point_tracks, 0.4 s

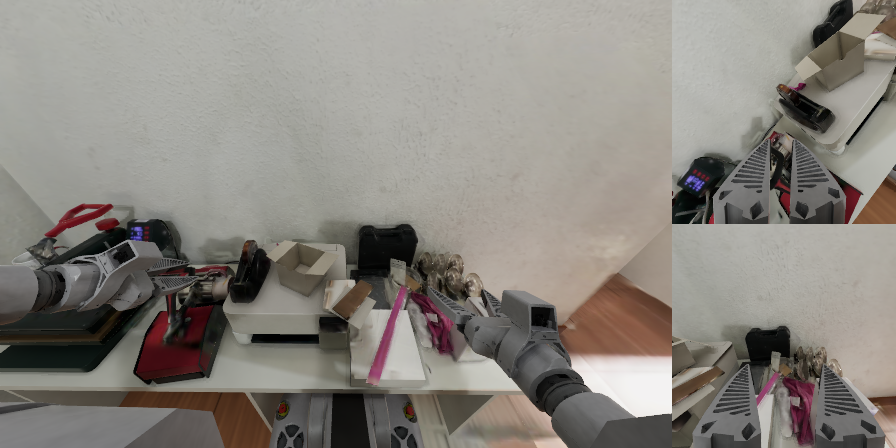R 296 169 497, 4 -20 98, 100 4 -3, 119. L -388 126 528, 11 14 98, 63 76 -18, 37. Base. Camera 702, -1 -84 -55
0: (492.3, 327.0, 0.379)
1: (428.3, 291.6, 0.499)
2: (485.9, 294.4, 0.495)
10: (137.4, 278.3, 0.410)
11: (192.3, 281.5, 0.523)
12: (181.3, 264.0, 0.533)
base: (0.000, 0.000, 0.000)

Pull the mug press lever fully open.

0: (492.3, 327.1, 0.379)
1: (428.3, 291.6, 0.499)
2: (485.9, 294.4, 0.495)
10: (125.4, 269.9, 0.420)
11: (176.3, 279.6, 0.531)
12: (171.1, 259.3, 0.543)
